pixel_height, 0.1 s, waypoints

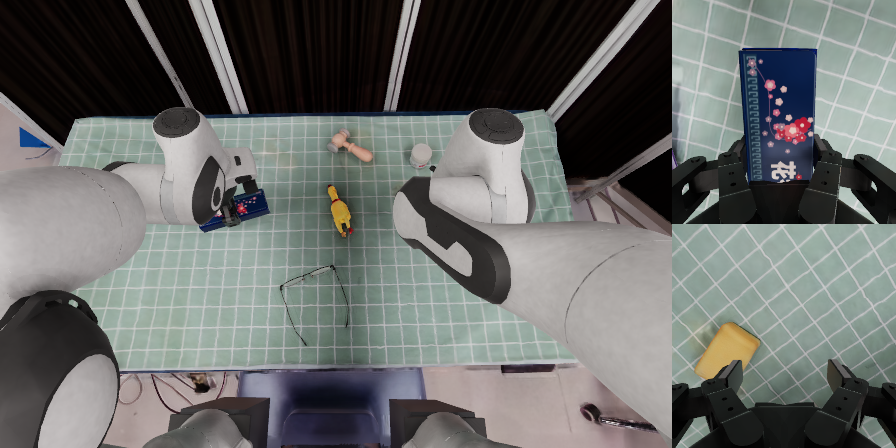R 210 714 290, 1 100 0, -59 0 -81, 76. L -240 777 343, -1 100 0, 31 0 -95, 50. Camera 880, 0 93 37, 100 0 0

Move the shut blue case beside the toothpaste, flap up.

R425217161500501500501 L227206098499496500460
